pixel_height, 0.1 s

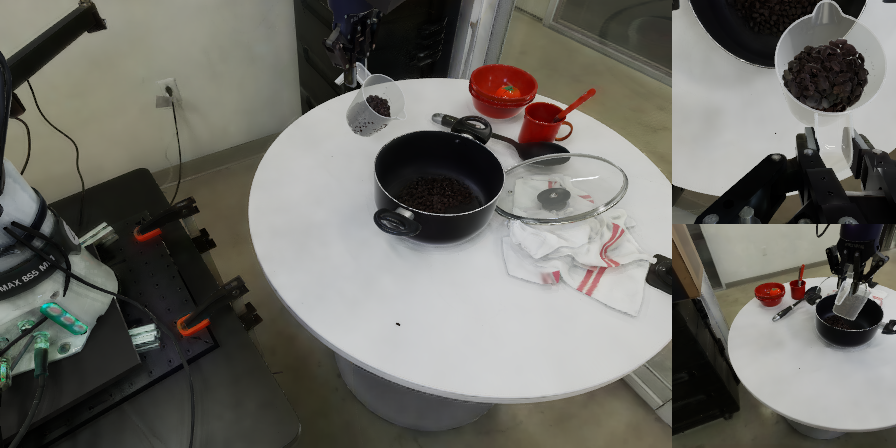R 21 372 671, 4 100 2, -61 4 -79, 25. Camera 646, -2 75 67, 100 3 0

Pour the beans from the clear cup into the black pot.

R368075270506497510475
